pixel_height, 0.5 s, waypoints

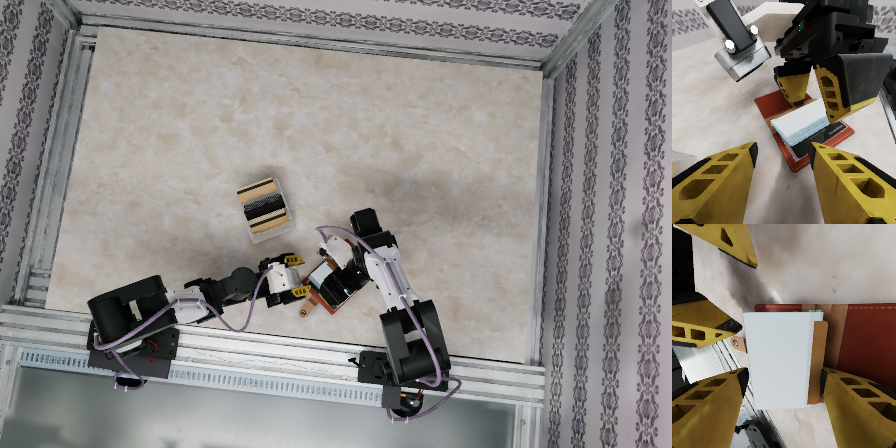R 0 1418 116, -47 84 -26, 60 52 61, 68. L -78 1406 137, 87 42 25, 27 1 -96, 50. Camera 1451, 0 98 18, 100 0 0

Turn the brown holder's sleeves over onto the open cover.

R338287034499500500498 L304276036498500503501
